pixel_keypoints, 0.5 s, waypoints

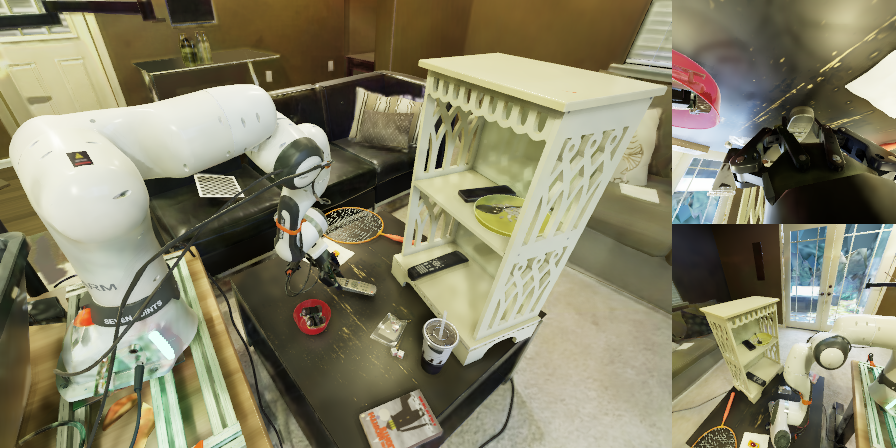R 15 210 1177, 55 75 37, 19 -55 81, 43. Camera 888, -1 -81 -58

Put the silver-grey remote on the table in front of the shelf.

R486556512504592529506585501
